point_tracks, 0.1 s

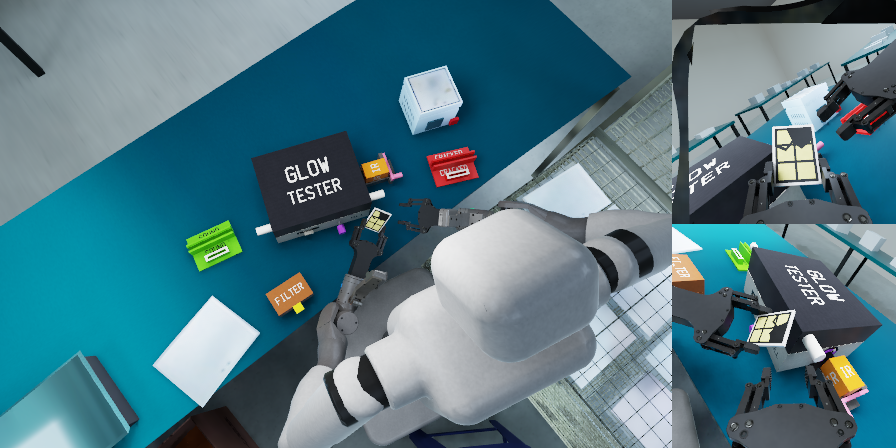R 176 -27 1185, -93 -10 35, 7 -99 -9, 38. L 97 7 1189, 32 -94 10, 89 34 30, 49. Camera 1263, 1 -27 -96
0: (450.1, 218.3, 1.143)
1: (402.4, 224.9, 1.188)
2: (404.3, 202.6, 1.182)
10: (358.6, 270.2, 1.177)
11: (384.5, 231.0, 1.200)
12: (361.6, 222.1, 1.179)

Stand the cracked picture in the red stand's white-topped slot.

0: (450.6, 214.7, 1.141)
1: (402.7, 224.1, 1.180)
2: (403.9, 202.1, 1.183)
10: (358.9, 270.0, 1.179)
11: (383.1, 230.3, 1.200)
12: (363.8, 222.8, 1.182)
